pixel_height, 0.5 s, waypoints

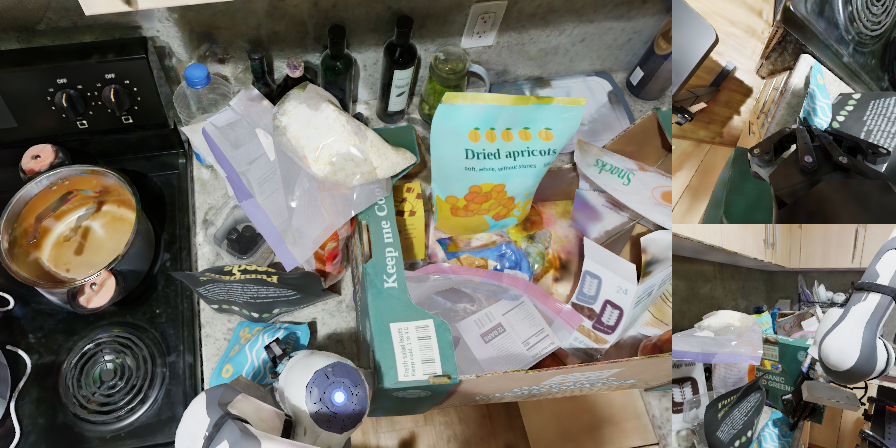R -70 914 174, -24 94 24, -55 -33 77, 5. Camera 1011, 1 90 44, 100 -1 0

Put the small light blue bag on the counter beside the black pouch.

R285374097501500501540
